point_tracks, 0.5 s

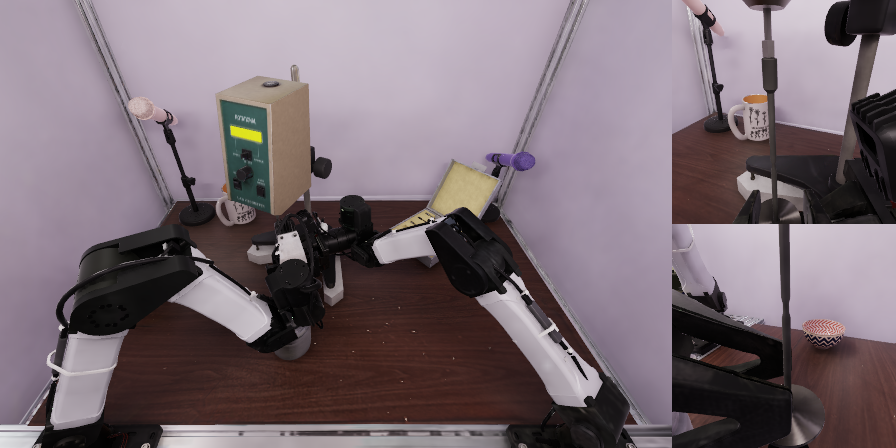R -115 71 714, -93 26 -27, -37 -60 71, 3. L -110 43 677, -34 -61 71, 94 -24 25, 25. Camera 641, 0 -77 -63
0: (334.5, 240.9, 0.746)
1: (286.9, 258.7, 0.706)
2: (284.3, 252.0, 0.722)
10: (299.1, 285.5, 0.592)
11: (295.1, 241.1, 0.683)
12: (274.4, 246.4, 0.672)

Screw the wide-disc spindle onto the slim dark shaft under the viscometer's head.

0: (334.5, 240.9, 0.746)
1: (286.7, 258.3, 0.707)
2: (284.4, 252.4, 0.721)
10: (278.6, 288.3, 0.589)
11: (294.7, 242.9, 0.681)
12: (269.8, 244.2, 0.678)
